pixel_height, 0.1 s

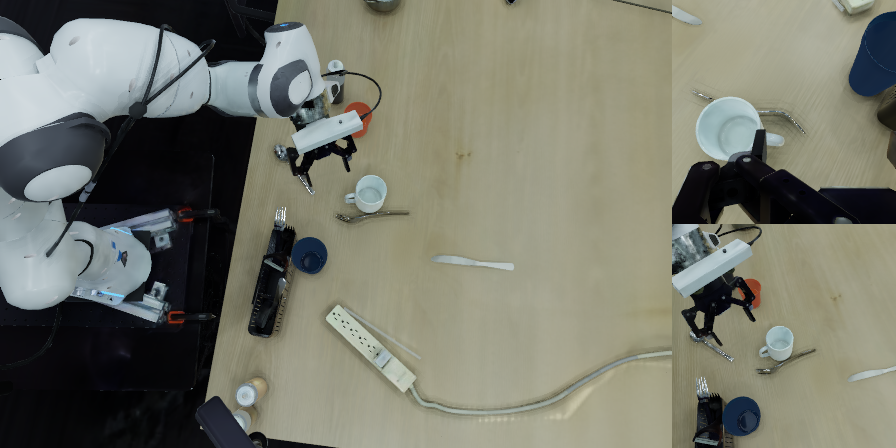R -15 966 351, 23 82 -53, -92 1 -38, 87. Camera 1166, 0 97 24, 100 0 0

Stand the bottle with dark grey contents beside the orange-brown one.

R333164200499500501501
